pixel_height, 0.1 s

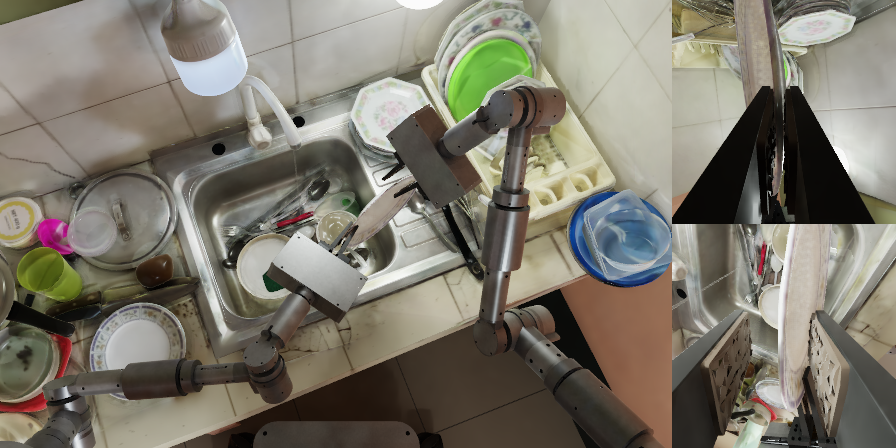R 124 950 459, -39 92 7, 57 30 -76, 28. L 43 1011 389, 48 33 82, -84 -12 54, 3. Camera 1258, 2 93 37, 100 -2 0

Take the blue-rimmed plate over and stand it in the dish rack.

R394185300500500500472 L350232247500500500497
